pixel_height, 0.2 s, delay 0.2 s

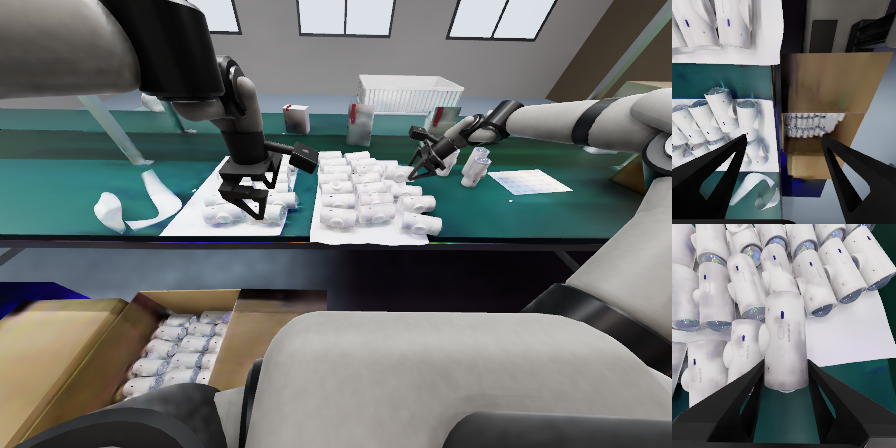R 249 325 544, -58 81 9, 14 -1 99, 48. L -137 237 293, -1 100 3, -1 3 -100, 89. Base. Camera 390, 1 72 69, 100 -2 0

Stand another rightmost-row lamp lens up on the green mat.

R411173066500500499456 L265199153500500500500 B500500500
